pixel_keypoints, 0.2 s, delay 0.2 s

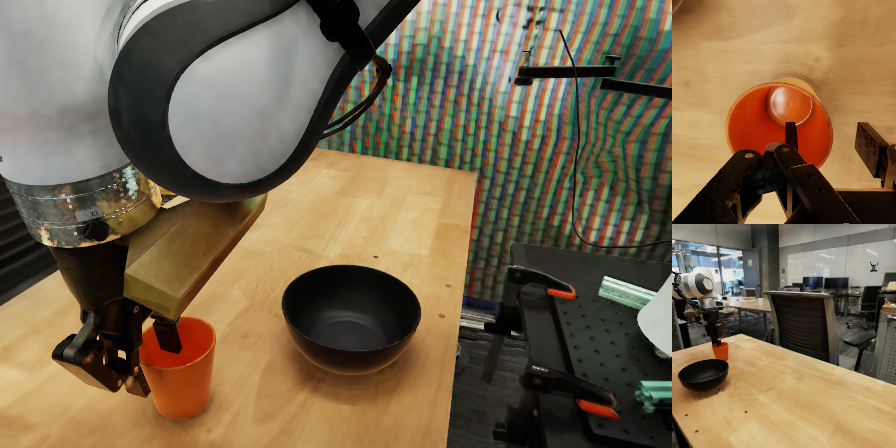R -171 131 425, 1 82 58, -29 55 -78, 44. Camera 407, 6 -89 -46

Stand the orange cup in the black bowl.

R287580520327705481312735555
